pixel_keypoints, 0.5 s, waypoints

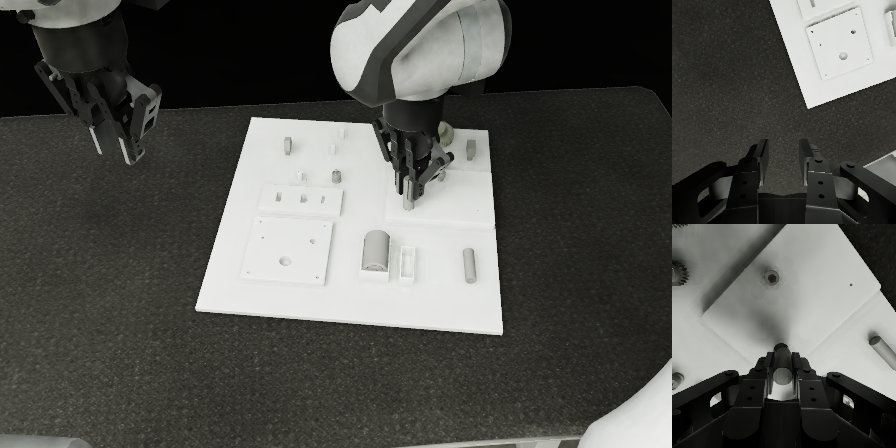R 100 -54 919, 4 75 66, 63 50 -60, 15. L -223 -85 690, 1 67 74, 90 32 -30, 27. Camera 706, -1 -67 -74

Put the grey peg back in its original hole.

R576329506568437502578447511 L249223500302386500265367500
